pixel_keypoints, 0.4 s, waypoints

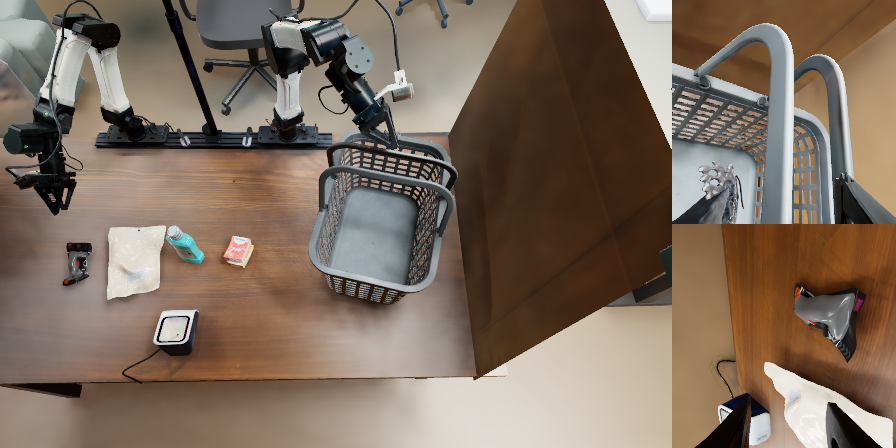R -751 -47 1168, 1 98 20, -3 -20 98, 37. L 119 -177 918, 63 74 22, -16 41 -90, 50. Camera 1192, 1 -45 -89

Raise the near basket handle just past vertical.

R219408500218477496233472503 L515294496550367491551357498
